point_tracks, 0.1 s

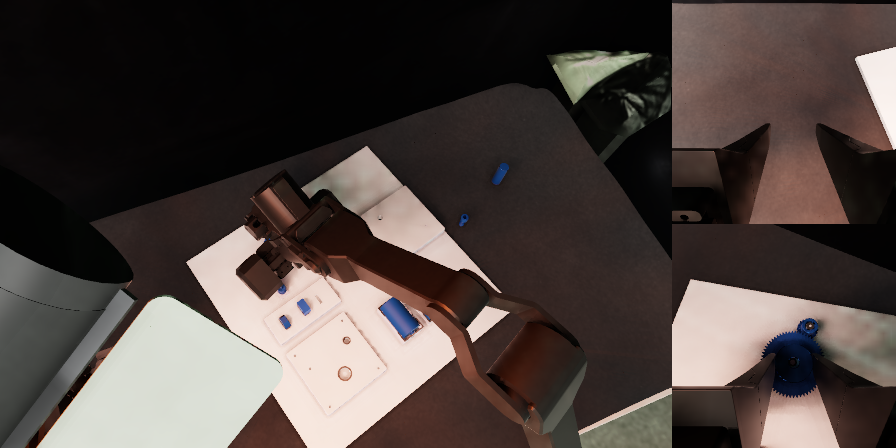R -89 32 802, -38 3 92, 67 -67 30, 29. L -319 190 650, -18 -9 98, 93 -33 14, 42. Camera 778, -1 -42 -91
0: (305.5, 244.2, 0.691)
1: (270.5, 254.1, 0.794)
2: (292.0, 233.4, 0.809)
10: (61.9, 408.7, 0.533)
11: (118.3, 358.6, 0.655)
12: (71.6, 376.1, 0.646)

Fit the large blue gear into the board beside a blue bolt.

0: (305.9, 244.6, 0.693)
1: (273.3, 252.3, 0.798)
2: (290.1, 235.9, 0.809)
10: (61.6, 408.7, 0.533)
11: (118.4, 358.5, 0.655)
12: (71.0, 376.2, 0.646)
